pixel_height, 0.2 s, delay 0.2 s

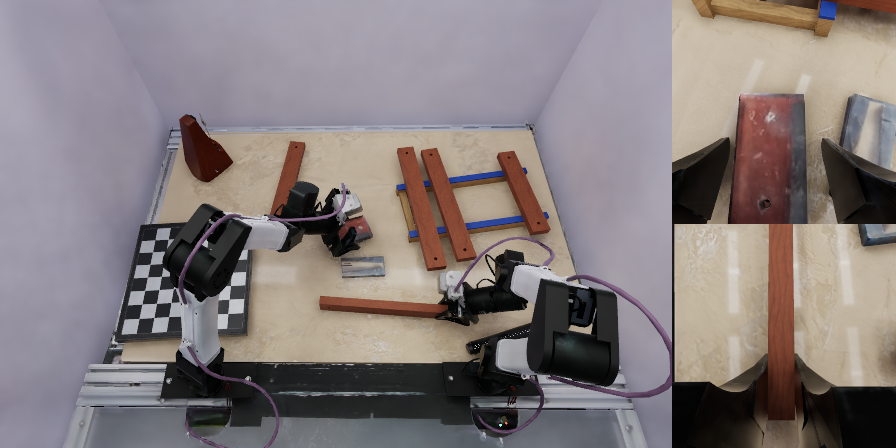R 213 936 309, -83 56 8, 9 -1 100, 20. L 10 924 523, 82 49 28, 33 0 -95, 86. Camera 963, -3 86 51, 100 3 0

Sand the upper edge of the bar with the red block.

R439311027500500500480 L351230037501502500501
